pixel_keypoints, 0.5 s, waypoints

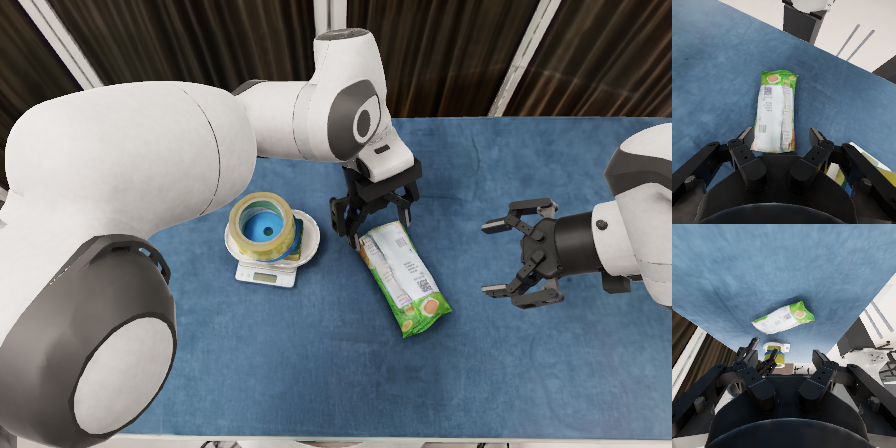R 217 50 712, -70 20 69, -11 92 -37, 85. L 73 15 824, 20 77 61, -88 41 -24, 85. Camera 848, 0 -39 -92

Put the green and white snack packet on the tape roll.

R745544489656513491658623486 L540422509528533503581495495
